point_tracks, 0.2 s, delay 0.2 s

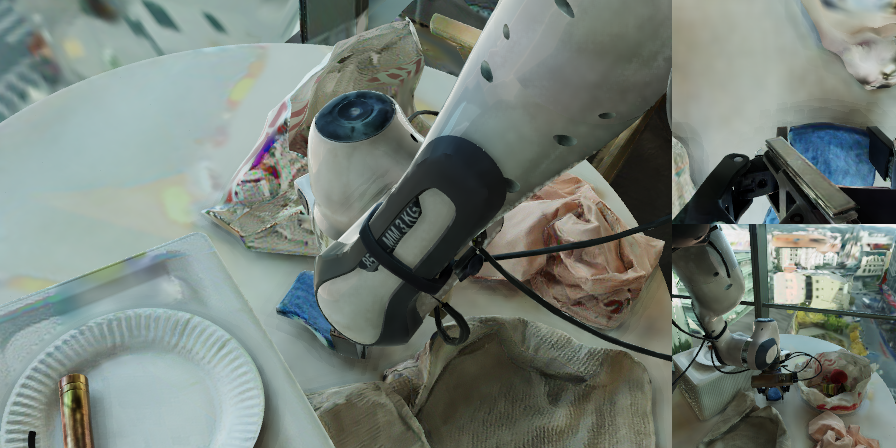R 33 119 994, 5 62 78, -31 75 -58, 60. Camera 846, 0 -67 -74
0: (361.9, 266.7, 0.901)
1: (375.1, 299.8, 1.017)
2: (354.8, 357.3, 0.971)

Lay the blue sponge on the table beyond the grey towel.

0: (364.7, 274.9, 0.912)
1: (371.2, 318.8, 1.019)
2: (360.0, 347.8, 0.996)
